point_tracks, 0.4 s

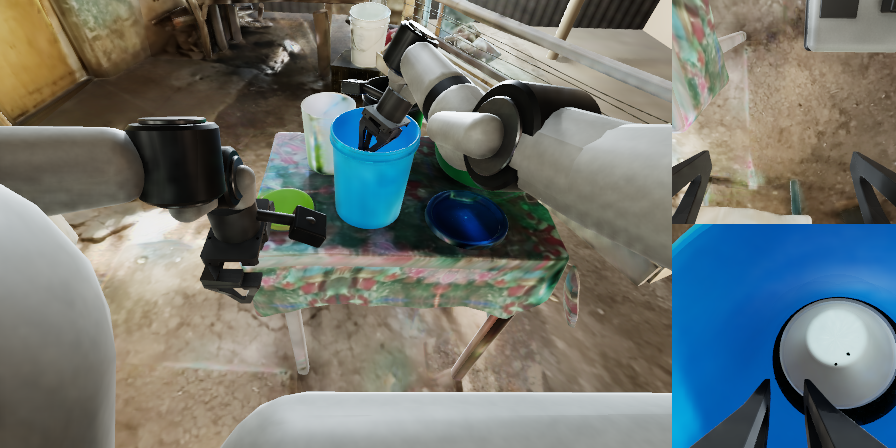R 61 -150 686, -44 65 62, 53 -37 76, 20. L -121 65 472, 0 69 72, -1 72 -69, 89. Base. Camera 557, 0 -69 -72
0: (397.7, 100.5, 0.612)
1: (360.7, 153.4, 0.671)
2: (369.7, 149.5, 0.702)
10: (231.8, 208.2, 0.386)
11: (243.2, 303.6, 0.434)
12: (257.3, 240.7, 0.510)
base: (0.000, 0.000, 0.000)

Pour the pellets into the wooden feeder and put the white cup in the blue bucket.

0: (405.8, 49.4, 0.549)
1: (358.8, 114.0, 0.594)
2: (378.5, 109.0, 0.655)
10: (232.1, 206.6, 0.386)
11: (243.7, 302.1, 0.435)
12: (257.6, 239.3, 0.510)
